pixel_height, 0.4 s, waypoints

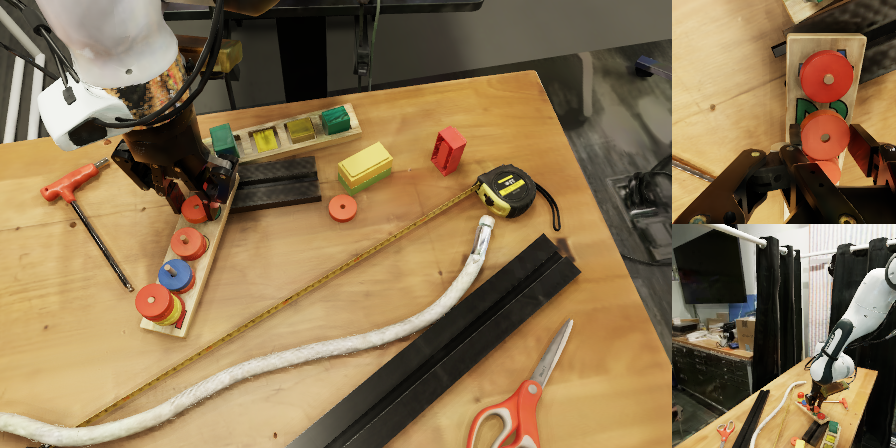R -166 547 304, 5 99 -12, 97 -7 -23, 36. Camera 601, 0 89 46, 100 0 0

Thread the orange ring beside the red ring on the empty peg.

R194205057500500501464
